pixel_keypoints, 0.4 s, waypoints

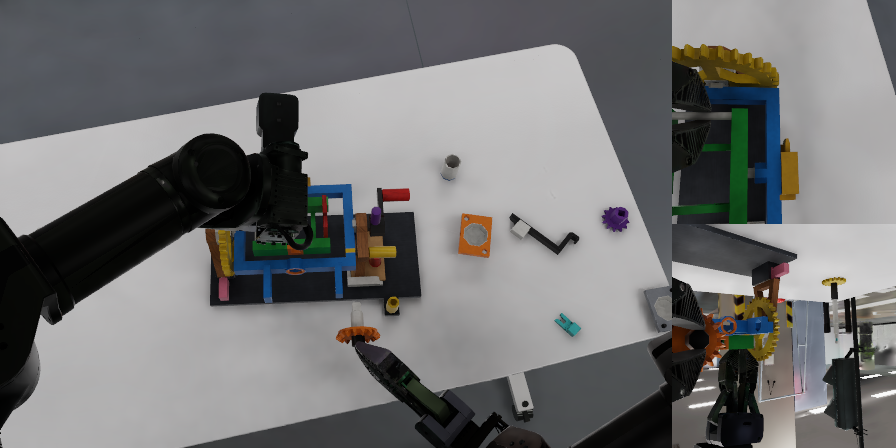R 38 168 929, -73 -62 27, 0 -40 -92, 18. L -112 2 981, -22 16 96, 98 5 21, 7. Camera 1099, 0 -37 -93

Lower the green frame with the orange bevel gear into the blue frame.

R595777500527688493528682507 L433490509430512507416511509
